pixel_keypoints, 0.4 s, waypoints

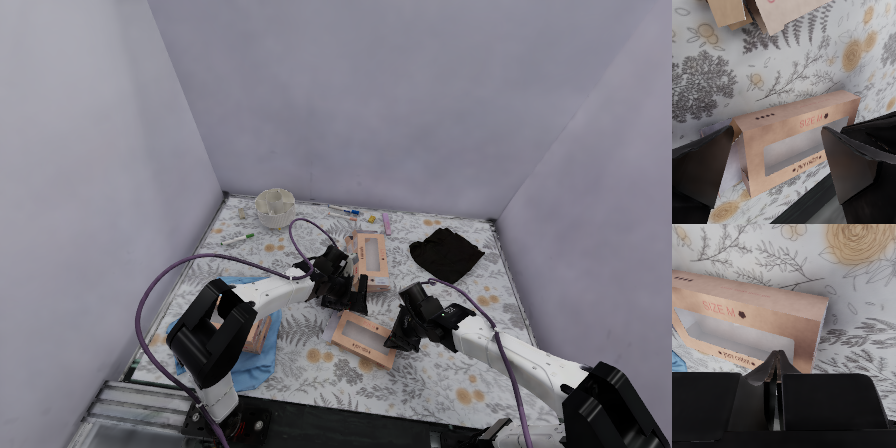R 143 323 731, -32 41 85, 84 54 5, 0. L 49 247 781, 56 42 72, 81 -7 -59, 85. Camera 805, 3 -66 -75

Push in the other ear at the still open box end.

R577677505552679504558685502 L498624484535638491507632483
